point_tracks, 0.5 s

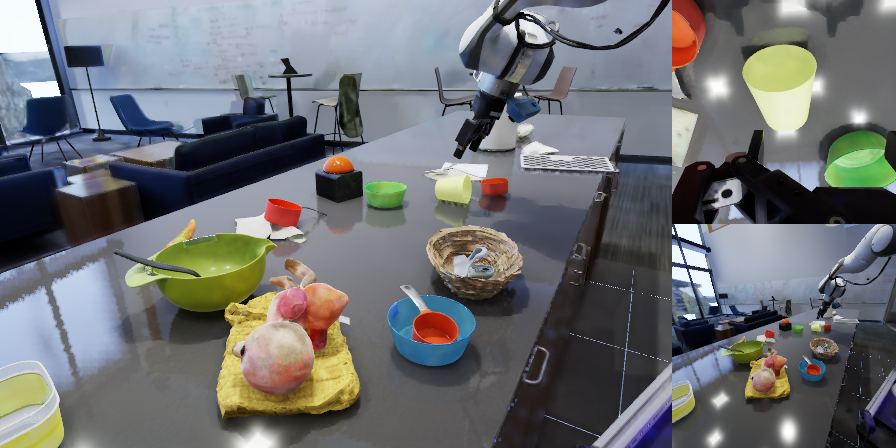R 333 -179 1113, -24 78 57, -64 31 -70, 84. Camera 399, -4 -93 -37
0: (485.4, 111.3, 1.044)
1: (473.3, 150.7, 1.149)
2: (455.8, 158.7, 1.077)

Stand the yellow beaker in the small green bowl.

0: (486.0, 112.8, 1.072)
1: (472.7, 151.2, 1.177)
2: (456.7, 158.7, 1.102)
